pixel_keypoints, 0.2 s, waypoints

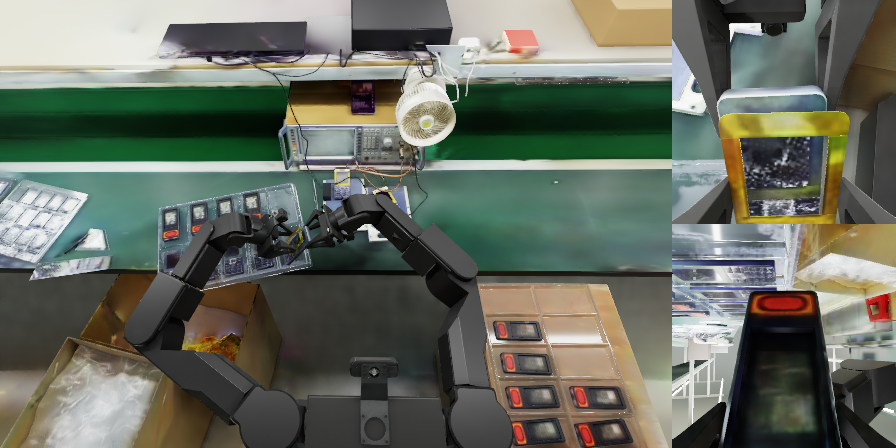R -80 38 1141, -84 46 30, 24 80 -55, 53. L -125 49 1128, 76 22 61, 21 80 -56, 53. Camera 1860, -3 -56 -83

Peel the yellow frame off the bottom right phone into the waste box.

R508490500469506497474533503 L415512497455539500451511496
